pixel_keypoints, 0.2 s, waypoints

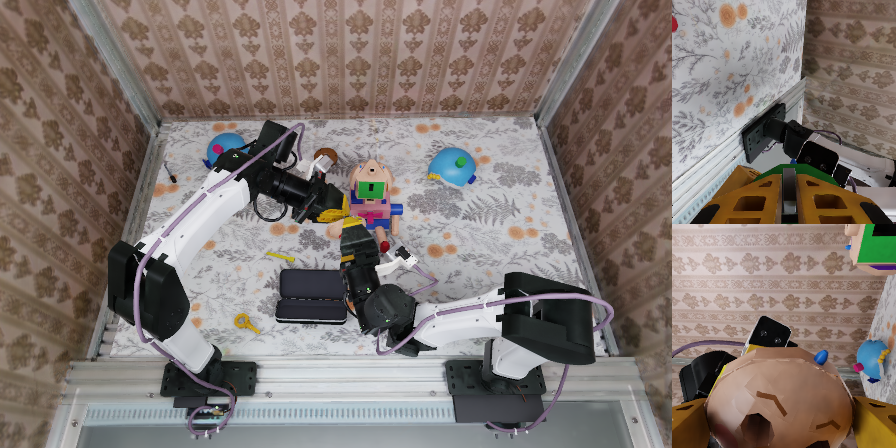R 25 13 799, -24 -89 39, 1 40 92, 70. L 13 -23 819, 87 36 33, 47 -48 -74, 5. Camera 958, -3 -49 -87

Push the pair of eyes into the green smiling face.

R529599500513503524512517477 L450450493509480498504486493
